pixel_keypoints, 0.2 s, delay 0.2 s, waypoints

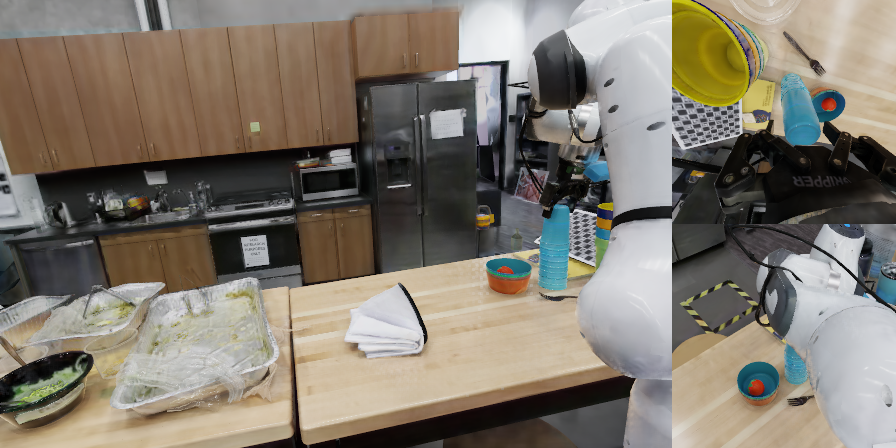R 619 -24 981, 1 88 48, -92 19 -33, 88. Camera 506, -10 -96 -26

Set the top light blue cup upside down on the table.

R733428497732483499705493498
